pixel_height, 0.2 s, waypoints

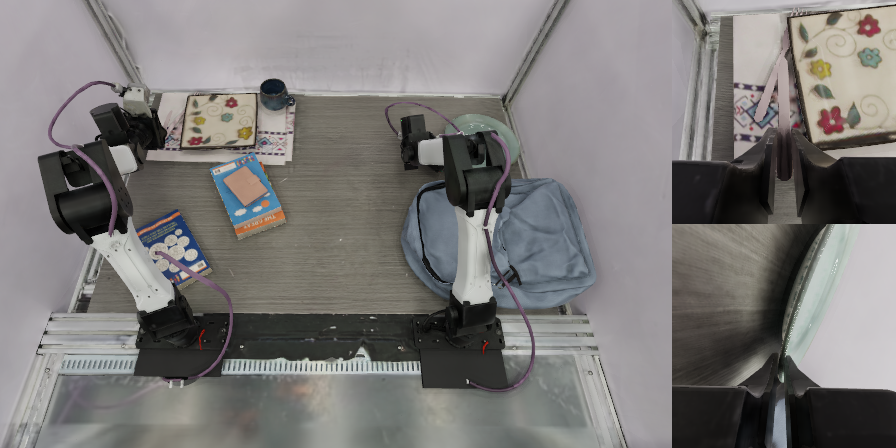R 359 839 667, 71 50 49, 37 -86 35, 7. L -457 774 697, 5 40 92, 100 0 -6, 12. Camera 863, 2 88 47, 100 -2 0

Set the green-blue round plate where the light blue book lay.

R455154030504497504493 L160130089500500500488
